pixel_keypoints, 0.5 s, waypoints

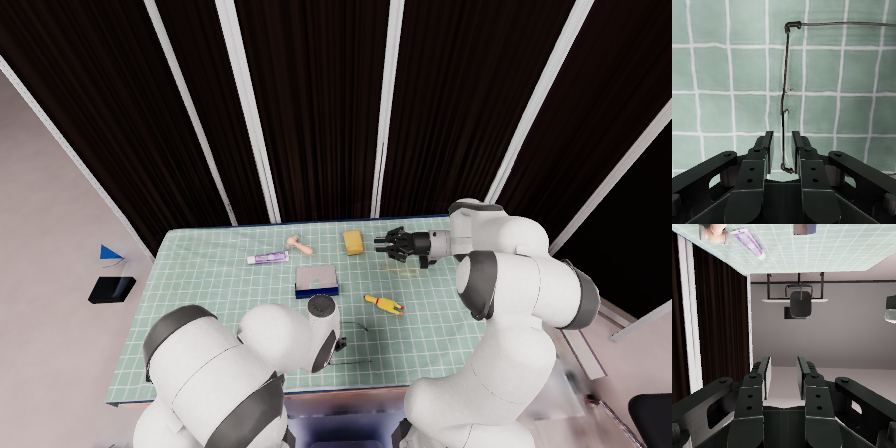R 143 66 1066, -99 2 12, -6 76 -64, 24. L -31 410 1054, 1 64 77, 100 -5 3, 17. Camera 1125, -2 -65 -76

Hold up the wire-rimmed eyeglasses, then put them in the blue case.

R581529500 L489668499493689499488690500
